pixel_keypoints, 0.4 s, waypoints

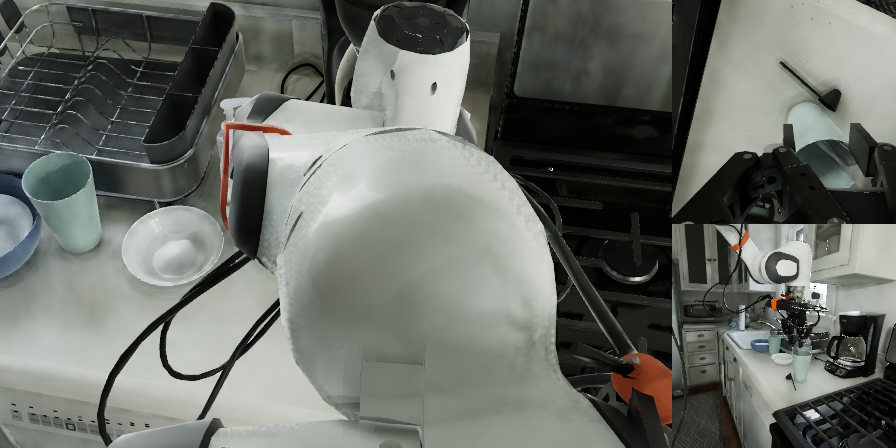R 35 40 890, -8 53 84, -98 10 -15, 45. Camera 906, -2 -64 -77

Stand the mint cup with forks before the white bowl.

R552422543557505542507511541
